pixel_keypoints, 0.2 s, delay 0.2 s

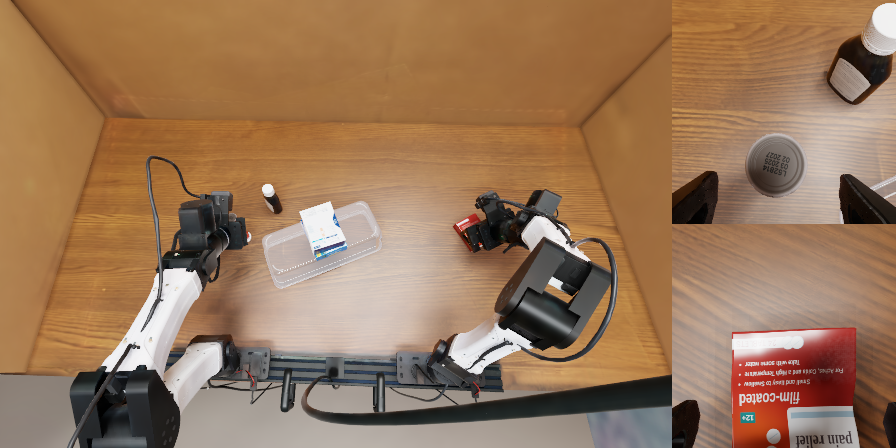R 386 13 887, -18 -5 98, 89 -43 14, 89. L -262 0 814, 0 -30 95, 100 -2 -1, 58. Camera 874, -2 -41 -91

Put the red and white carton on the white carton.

R670514519621523514656496518 L381521530414498527381498527
